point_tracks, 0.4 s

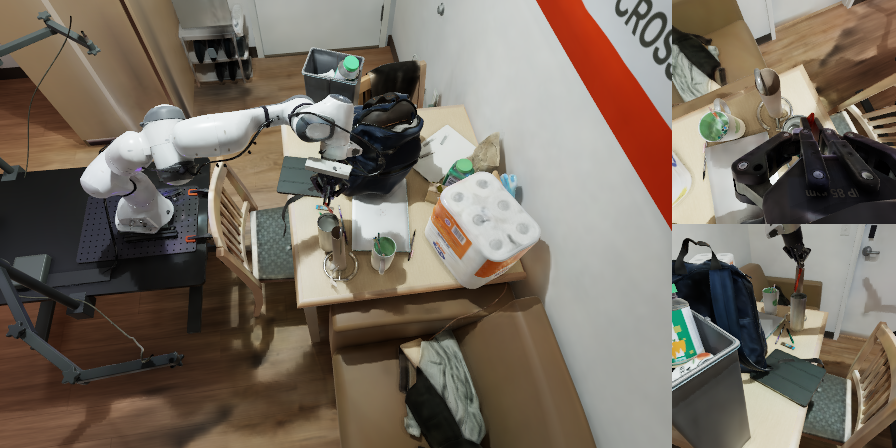R -29 -74 1355, -13 82 55, -96 -25 15, 10. Camera 1504, 1 -46 -89
0: (331.6, 169.0, 1.289)
1: (331.4, 202.7, 1.353)
2: (322.8, 200.5, 1.357)

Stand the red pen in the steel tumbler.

0: (329.5, 170.2, 1.284)
1: (329.0, 204.6, 1.342)
2: (323.0, 203.7, 1.344)
